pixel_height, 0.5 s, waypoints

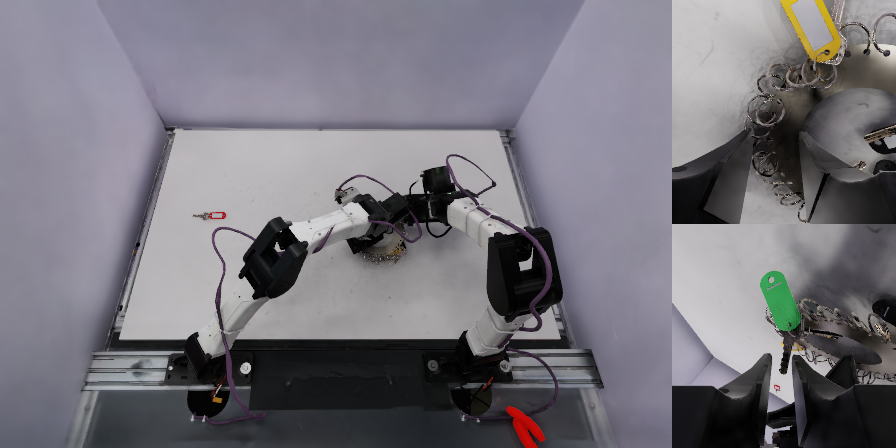R 165 878 558, -23 85 48, 5 50 -86, 20. L 63 942 495, -19 88 44, 86 -6 50, 40. Camera 964, 0 86 51, 100 0 0

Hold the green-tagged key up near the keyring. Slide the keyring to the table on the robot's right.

R408205115499500500501 L360242022500500500460
